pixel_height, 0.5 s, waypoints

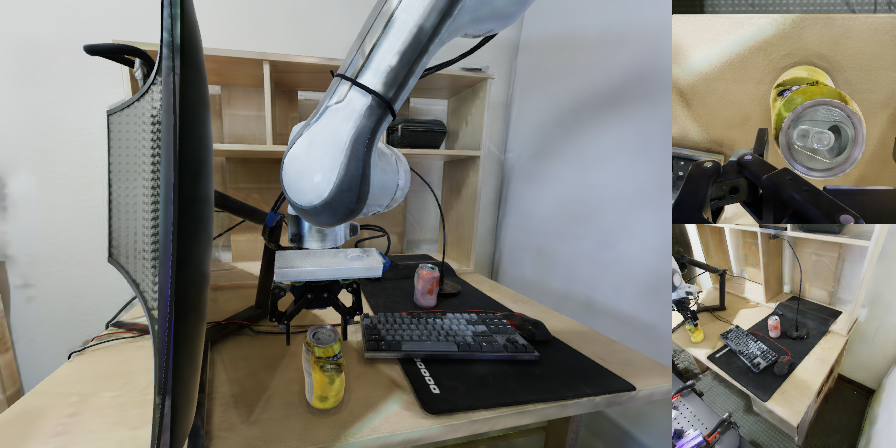R -31 263 381, 0 100 0, -99 0 -15, 89. Camera 367, 0 16 99, 100 0 0

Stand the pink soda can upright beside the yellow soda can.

R327298172502500500500
